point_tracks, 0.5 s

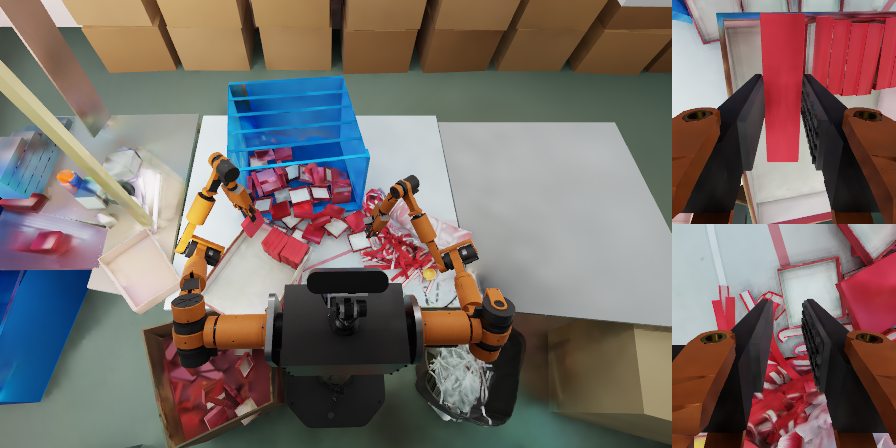R 137 39 1486, -22 46 86, -11 -89 45, 19. L -333 -27 1367, 11 52 84, 85 39 -36, 21. Camera 1507, 2 -46 -89
0: (377.5, 220.0, 1.382)
1: (369.1, 237.5, 1.477)
2: (367.7, 229.2, 1.494)
10: (239.5, 198.9, 1.265)
11: (254.2, 219.0, 1.359)
12: (246.2, 214.9, 1.374)

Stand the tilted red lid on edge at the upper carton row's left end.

0: (377.5, 220.0, 1.382)
1: (369.1, 237.6, 1.477)
2: (367.7, 229.0, 1.495)
10: (251.5, 215.5, 1.352)
11: (264.2, 233.4, 1.446)
12: (257.1, 229.6, 1.460)
